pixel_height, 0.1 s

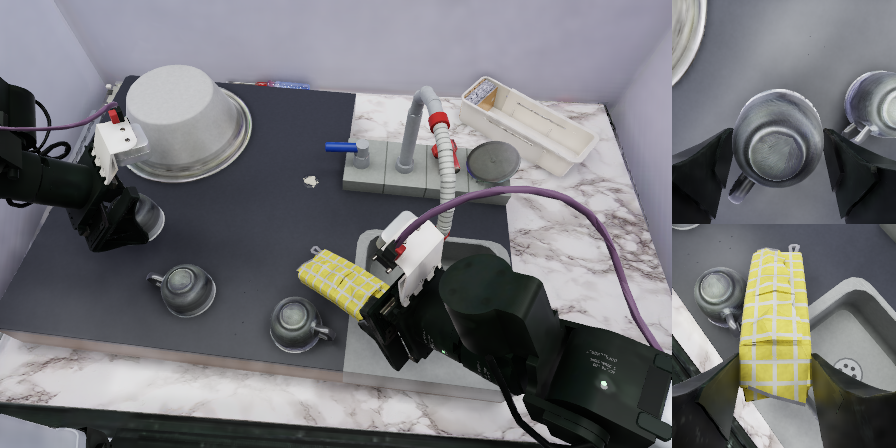R 56 501 190, -62 52 59, 69 0 73, 58. L -301 528 342, 54 77 34, 54 -1 -84, 73. Camera 695, 0 85 52, 100 0 0

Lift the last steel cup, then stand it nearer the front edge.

R357307216503499504459 L132214167500500500459
